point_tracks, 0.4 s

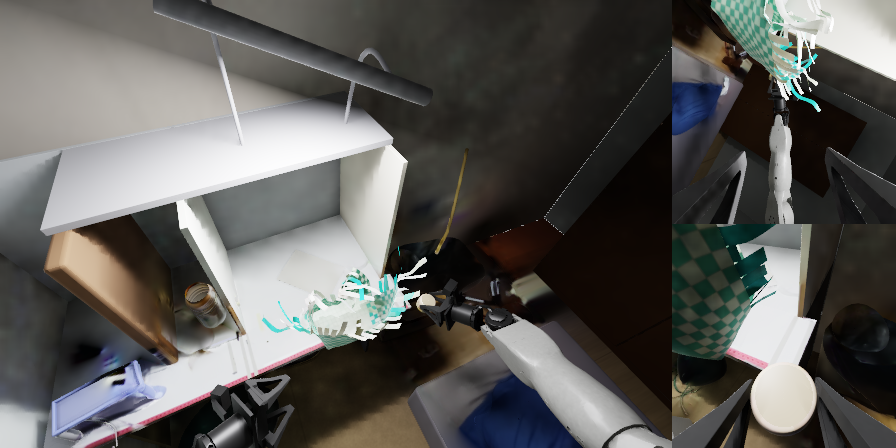R 286 242 938, -68 -11 72, 66 -53 54, 52. L -97 331 581, 68 -24 69, -4 -96 -29, 69. Base. Camera 958, 0 -67 -74
0: (466.2, 314.4, 0.851)
1: (422.0, 309.6, 0.919)
2: (433.4, 294.2, 0.957)
10: (227.6, 441.5, 0.498)
11: (283.4, 376.9, 0.568)
12: (287.7, 413.5, 0.594)
base: (0.000, 0.000, 0.000)

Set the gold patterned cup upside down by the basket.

0: (454.6, 311.7, 0.887)
1: (414.6, 307.7, 0.963)
2: (425.3, 294.2, 0.996)
10: (222.3, 446.1, 0.494)
11: (279.4, 380.4, 0.564)
12: (283.8, 417.7, 0.590)
base: (0.000, 0.000, 0.001)
